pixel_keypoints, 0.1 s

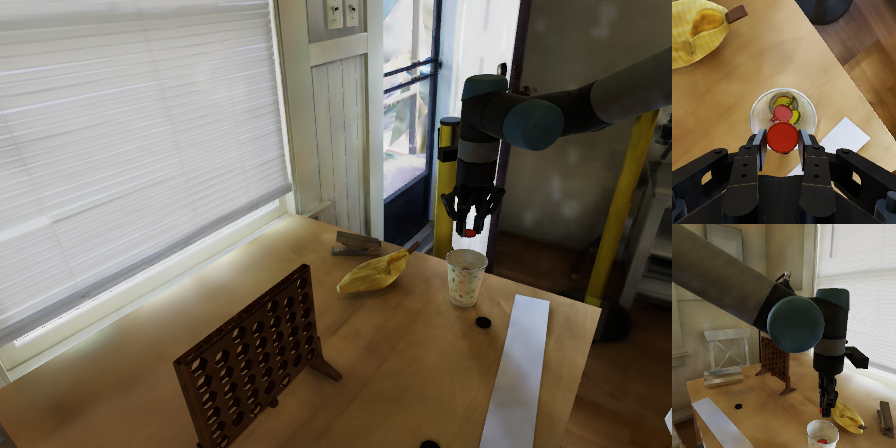R 282 5 887, 6 88 48, 97 -16 18, 28. Camera 633, -6 -88 -47

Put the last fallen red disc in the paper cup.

R637438509628517512636514506
